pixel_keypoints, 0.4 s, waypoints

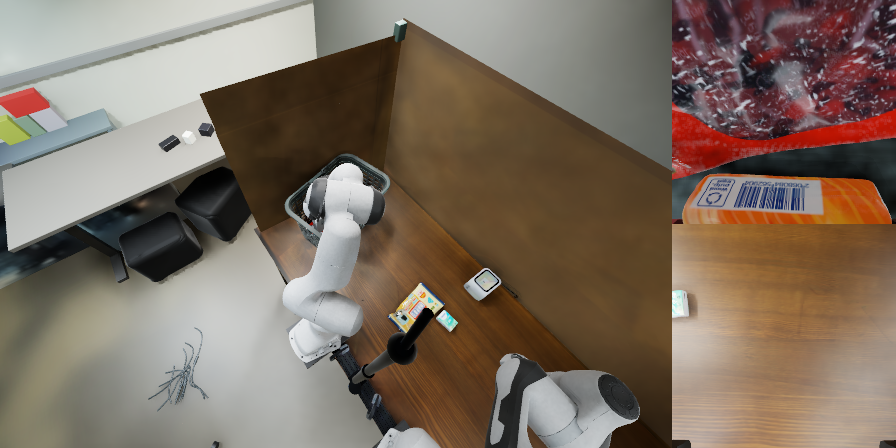R 512 456 720, 1 52 85, 58 69 -43, 78. L -5 25 1323, 17 80 58, 83 -43 35, 64. Camera 1201, 0 -52 -85

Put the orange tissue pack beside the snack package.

L495433371506465377493474378
